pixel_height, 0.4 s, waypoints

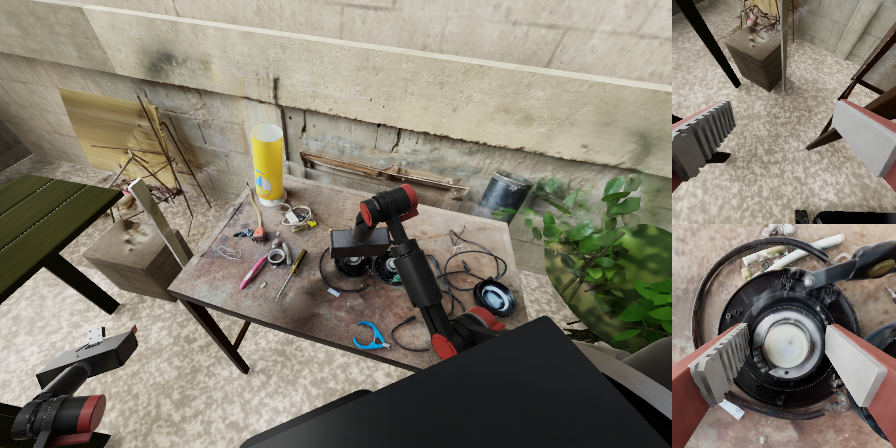R 62 636 459, -3 94 33, 100 0 9, 52. L -559 730 268, -29 66 69, 93 1 38, 70. Base. Head -20 48. Camera 684, 1 74 68, 100 -2 0

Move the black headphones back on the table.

R354253066500500500459 B500500500 E500500
